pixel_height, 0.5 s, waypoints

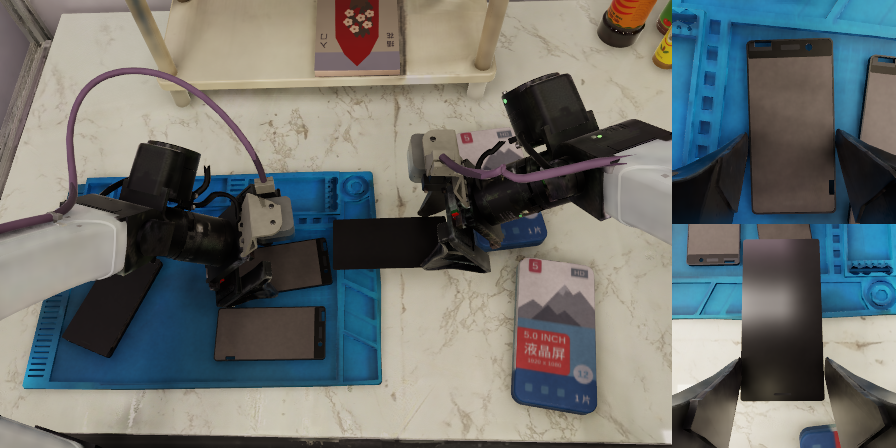R 76 606 287, -82 57 -1, 0 1 100, 67. L -126 679 284, 73 67 11, 15 0 -99, 70. Camera 701, -5 89 45, 100 5 0

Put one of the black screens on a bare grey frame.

R428236095500500500488 L269259029502517499498
